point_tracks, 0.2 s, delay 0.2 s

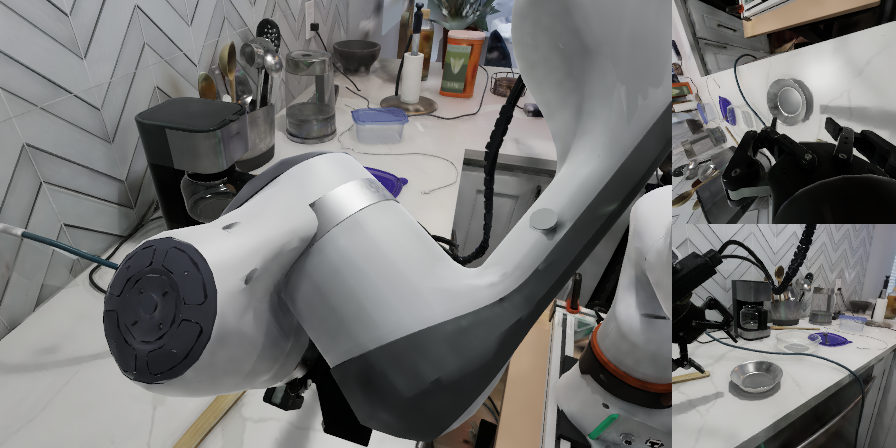R -17 148 512, 20 32 93, -33 91 -24, 83. Camera 518, 1 -81 -59
0: (293.9, 335.6, 0.401)
1: (336.0, 302.6, 0.525)
2: (308.1, 383.1, 0.500)

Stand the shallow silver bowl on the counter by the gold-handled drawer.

0: (291.8, 335.2, 0.400)
1: (337.1, 301.0, 0.523)
2: (309.1, 385.8, 0.497)
